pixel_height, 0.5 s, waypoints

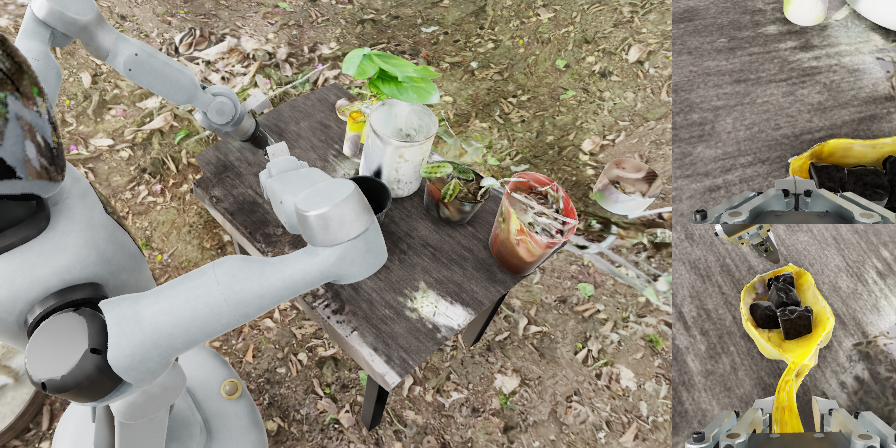R -87 964 790, 4 84 54, 96 -19 22, 28. L -137 1014 960, 45 87 20, 48 -4 -88, 0. Camera 1048, 0 81 59, 100 0 0

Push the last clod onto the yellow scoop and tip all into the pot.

R360197188506479504472 L258137104503515496500
